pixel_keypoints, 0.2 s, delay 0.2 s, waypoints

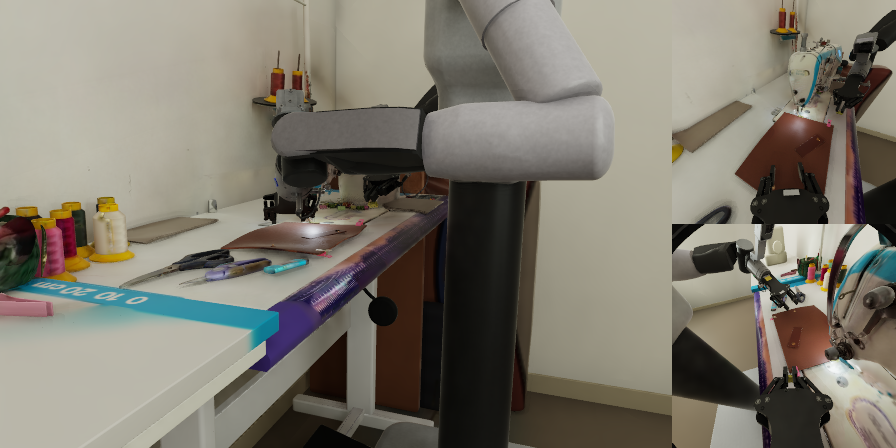R 74 -58 1158, -46 60 -65, -80 3 59, 7. L -82 -14 965, -13 33 93, 99 -2 14, 43. Camera 224, 0 -98 -19

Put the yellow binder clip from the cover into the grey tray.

R578416559548454579543455578 L458448500473487500434488499
